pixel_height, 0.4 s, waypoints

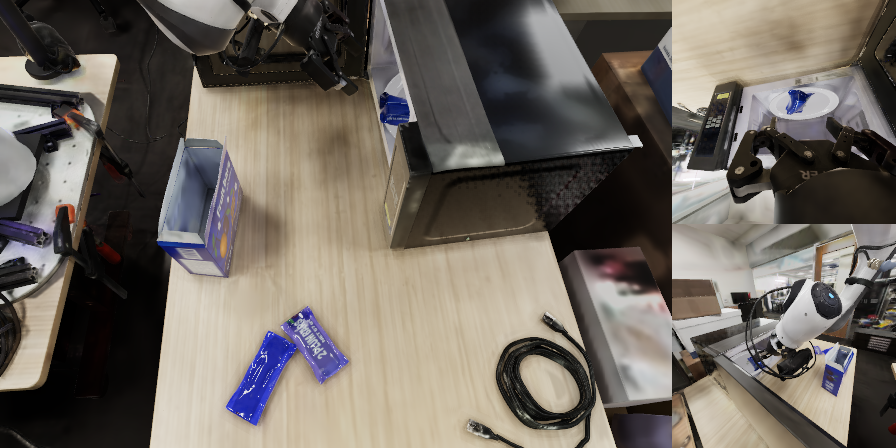R 37 536 563, 70 70 -10, 14 1 99, 87. Camera 705, 0 89 45, 100 0 0

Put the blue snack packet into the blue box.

R390100092497499475501
